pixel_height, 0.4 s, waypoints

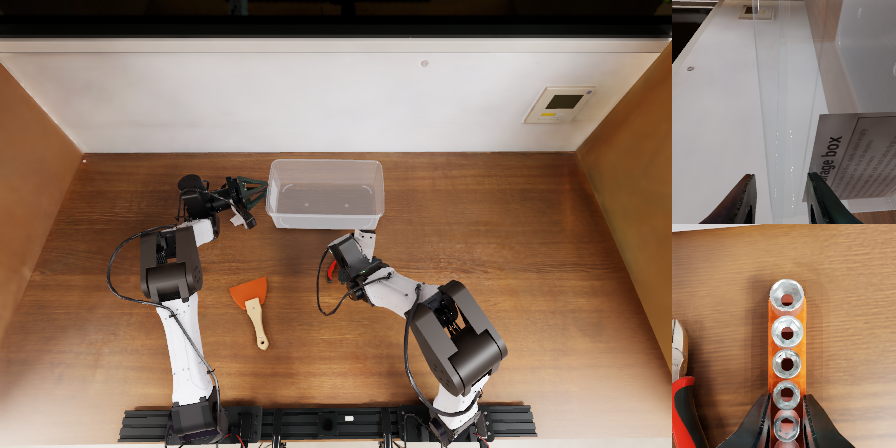R 70 879 351, 7 83 56, 99 -2 -11, 17. L -190 801 538, 94 0 35, 1 100 -3, 26. Camera 896, 1 88 47, 100 -1 0

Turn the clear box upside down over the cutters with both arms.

R360262017500500500483 L265187097501500500474
